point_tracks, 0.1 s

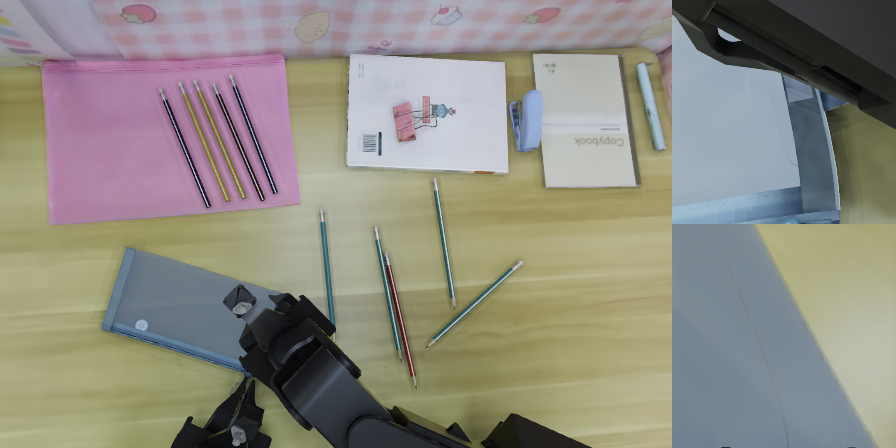R -93 115 589, -47 -27 84, 70 -69 17, 34. L -114 208 569, 18 -56 81, 87 47 13, 7. Camera 624, 6 -18 -98
0: (302.2, 360.3, 0.488)
1: (249.4, 327.4, 0.584)
2: (279.6, 297.1, 0.593)
10: (207.1, 486.2, 0.471)
11: (255.5, 392.9, 0.571)
12: (236.4, 384.0, 0.567)

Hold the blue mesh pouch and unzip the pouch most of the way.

0: (302.5, 360.0, 0.492)
1: (250.5, 328.6, 0.589)
2: (281.0, 298.1, 0.598)
10: (175.2, 476.2, 0.471)
11: (222.9, 382.5, 0.571)
12: (207.2, 376.1, 0.568)
